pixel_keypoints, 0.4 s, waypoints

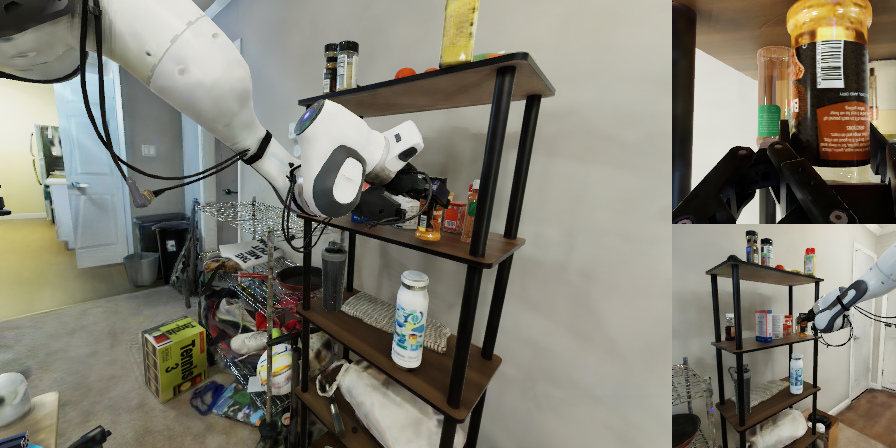R 222 -51 608, 77 33 54, -50 -21 84, 53. Camera 167, 4 -98 -22

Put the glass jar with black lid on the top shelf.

R563427493603462523592459467
